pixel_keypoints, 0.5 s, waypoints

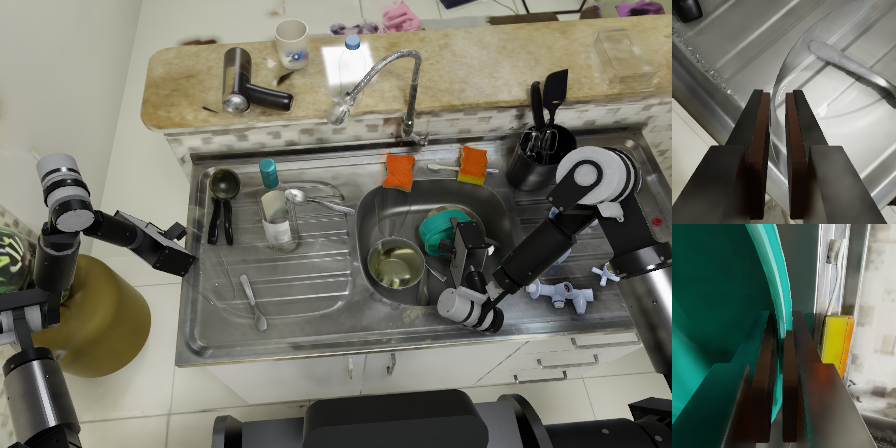R 284 -2 1122, -4 -64 77, -3 -77 -64, 3. L -298 71 955, 31 28 91, 79 45 -41, 6. Camera 1108, -2 -49 -87

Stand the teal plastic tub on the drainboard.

R631528421619483429621474433 L297524458348556457332539468
